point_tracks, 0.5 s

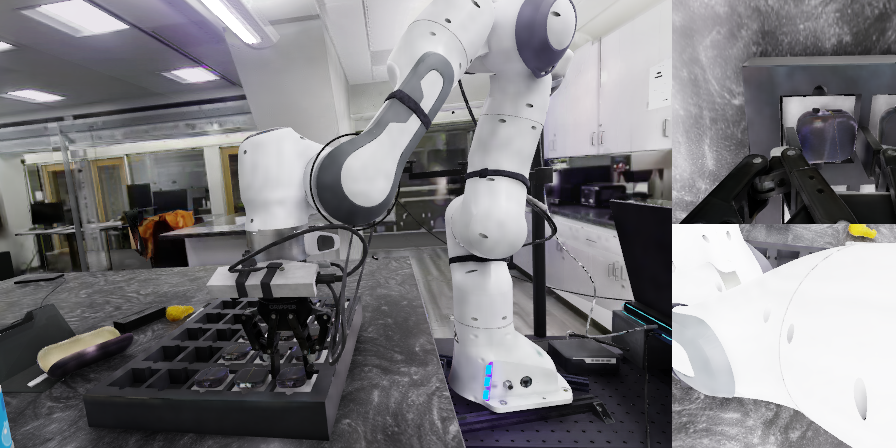R -65 216 547, 9 99 13, -98 6 21, 44. Camera 349, -8 -99 -13
0: (283.7, 291.7, 0.532)
1: (313.1, 370.3, 0.541)
2: (271.9, 369.2, 0.554)

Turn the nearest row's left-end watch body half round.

0: (283.0, 275.9, 0.526)
1: (309.3, 355.0, 0.538)
2: (274.2, 355.5, 0.546)
